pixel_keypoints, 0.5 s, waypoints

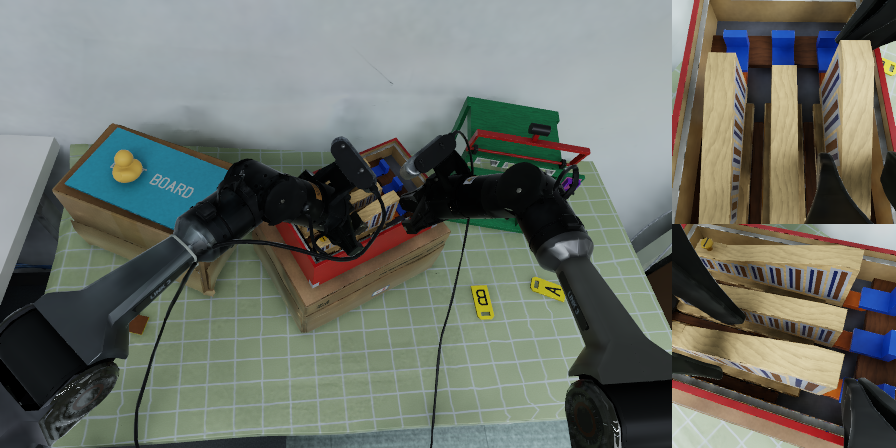R 114 -36 733, -53 1 85, 69 -57 44, 0. L 26 -8 705, 49 14 86, 50 76 -41, 31. Camera 849, 9 -51 -86

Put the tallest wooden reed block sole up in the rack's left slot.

R628467537570475534578466533 L476489539523524537507490533
